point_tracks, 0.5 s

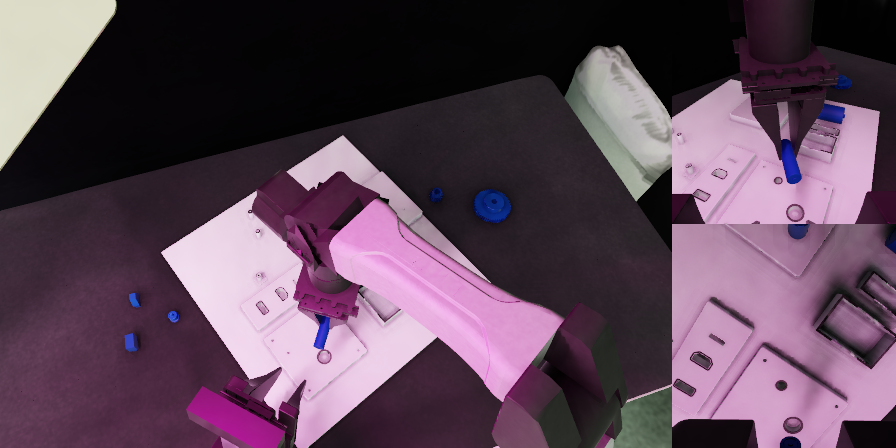R -14 131 680, 3 39 92, 96 25 -13, 12. L -60 200 636, 43 -65 62, 89 39 -21, 32. Camera 757, 0 -47 -88
0: (320.3, 299.0, 0.570)
1: (314.2, 318.4, 0.683)
2: (336.7, 324.8, 0.678)
10: (235.6, 474.5, 0.562)
11: (307.1, 392.6, 0.630)
12: (270.6, 373.4, 0.641)

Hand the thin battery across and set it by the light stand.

0: (306.1, 316.3, 0.564)
1: (308.3, 332.6, 0.677)
2: (321.5, 339.2, 0.673)
10: (235.6, 474.6, 0.562)
11: (307.0, 392.6, 0.631)
12: (270.7, 373.5, 0.642)
